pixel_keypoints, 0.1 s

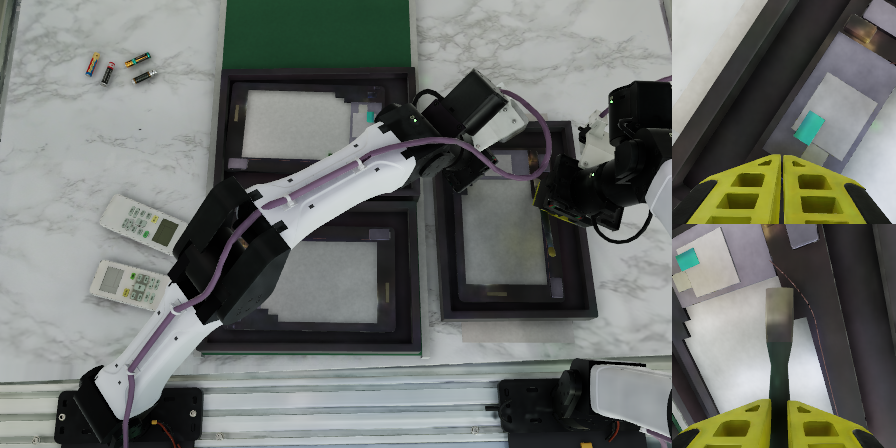R 293 -26 812, -24 14 96, 91 37 17, 8. L 204 -105 876, 50 -4 87, 52 81 -26, 0. Camera 856, -3 -30 -95

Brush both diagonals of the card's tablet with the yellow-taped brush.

R763453525699476522712484520 L606395526637409523629394523
